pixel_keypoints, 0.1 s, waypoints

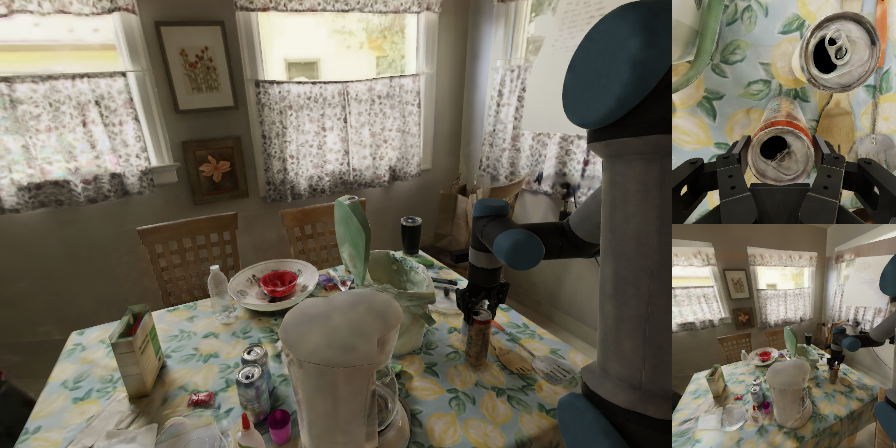R 362 233 866, 6 93 36, 96 -15 22, 54. Camera 693, -6 -93 -36

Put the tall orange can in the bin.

R649559488632627489655619487
